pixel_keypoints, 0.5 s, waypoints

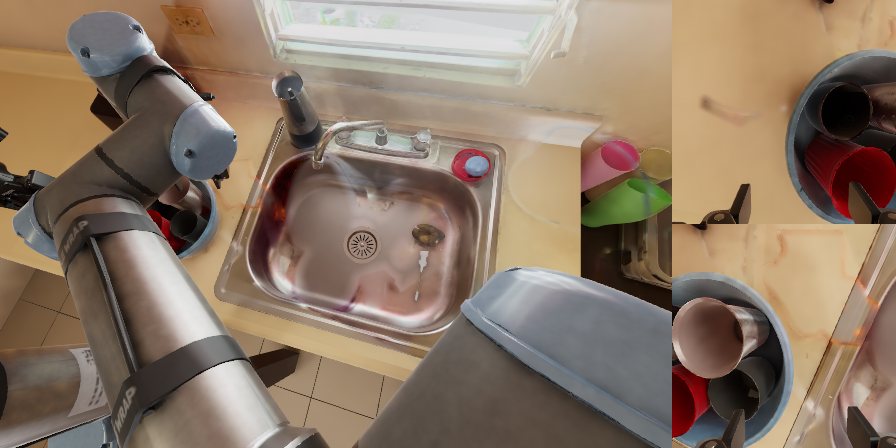R -281 -81 590, -13 36 92, 98 -7 17, 71. L -562 -40 610, 38 29 88, 92 -23 -32, 69. Camera 823, -12 -33 -94

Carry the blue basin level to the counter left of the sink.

R339380469333437472390434478 L145432466243458467211478478
